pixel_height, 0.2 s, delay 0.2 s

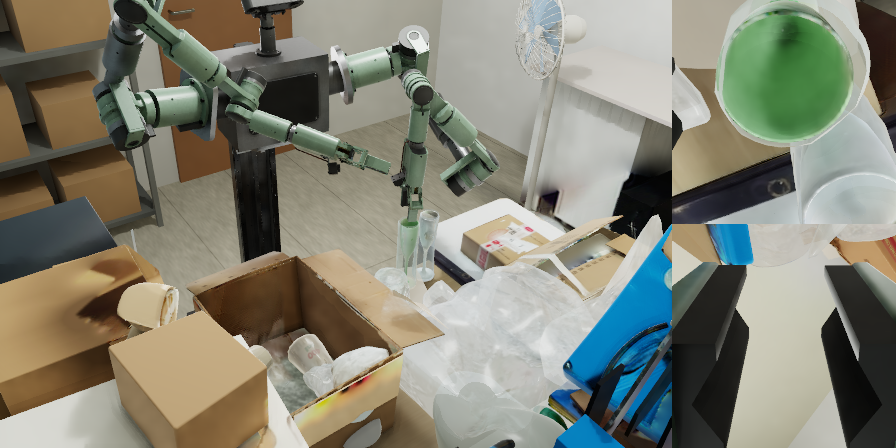R 99 667 1189, 93 24 -26, 8 58 81, 21. L 193 938 1433, -3 100 -1, -15 0 99, 60. Camera 1188, 0 56 83, 100 0 0

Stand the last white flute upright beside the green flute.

R382169517501501501501 L413193313491491527507
